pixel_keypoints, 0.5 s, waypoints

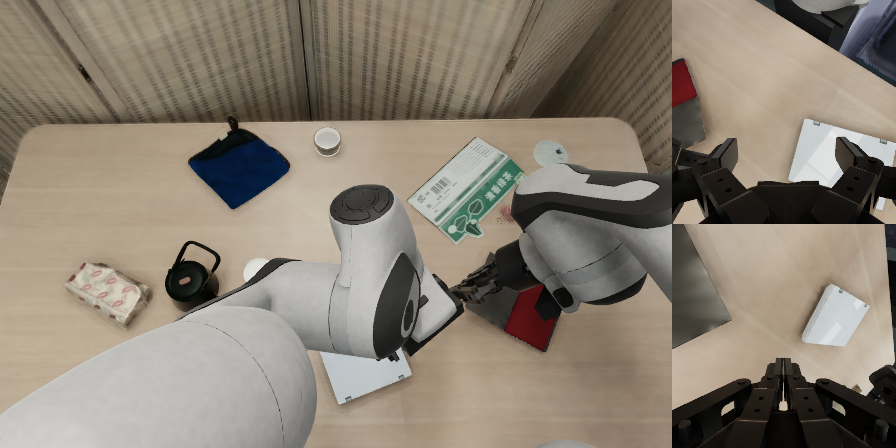R 204 121 807, -63 44 64, -54 34 -77, 1. L 125 176 734, 30 61 74, -79 59 -17, 85. Camera 880, -2 -42 -91

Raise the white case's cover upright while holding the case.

R638572523580610506576613510 L559676483532728510587684503
